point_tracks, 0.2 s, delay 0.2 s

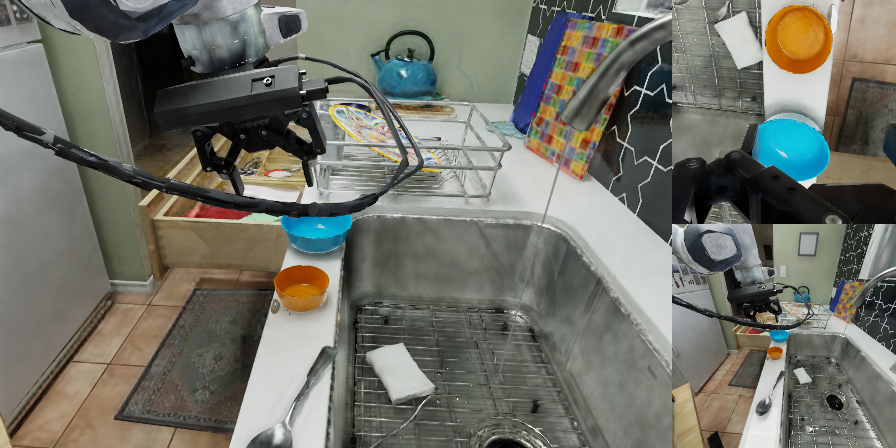R -76 -44 579, 18 76 63, -98 13 13, 88. Camera 394, 2 -88 -48
0: (247.2, 102.4, 0.503)
1: (317.5, 183.3, 0.572)
2: (235.8, 195.3, 0.586)

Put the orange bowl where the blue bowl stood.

0: (246.8, 99.2, 0.504)
1: (315.3, 182.4, 0.571)
2: (233.6, 192.5, 0.586)
